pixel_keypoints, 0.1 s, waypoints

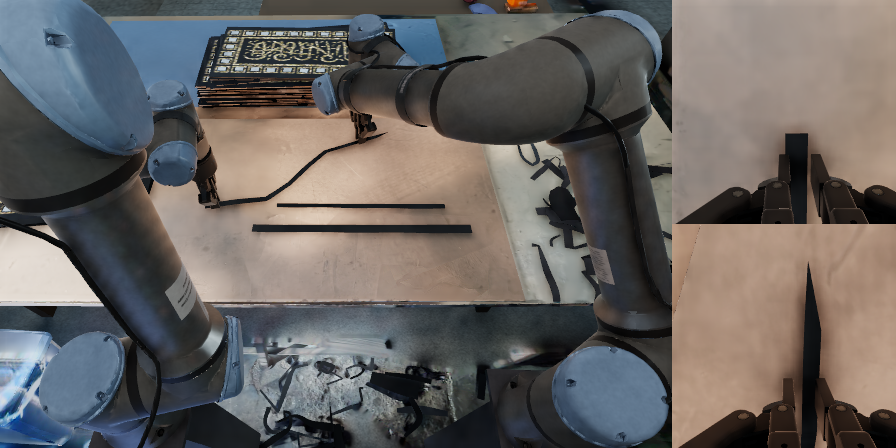R 69 -241 1066, 2 57 82, 37 76 -53, 16. L -299 -56 944, 1 57 82, -18 -81 56, 16. Camera 762, -1 -57 -82

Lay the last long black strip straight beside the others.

R530314488527365486530372494 L364409490378456486379465495
